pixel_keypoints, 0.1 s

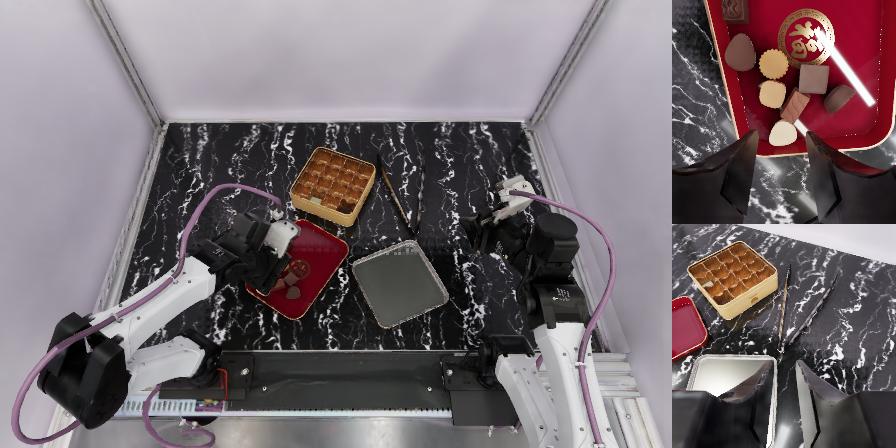R 264 -12 815, -41 -62 67, 91 -36 22, 22. L -158 117 942, 30 9 95, 77 56 -30, 42. Camera 938, 0 -52 -86

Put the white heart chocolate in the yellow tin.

R674552500624496501640486499 L402583509442592505421565508
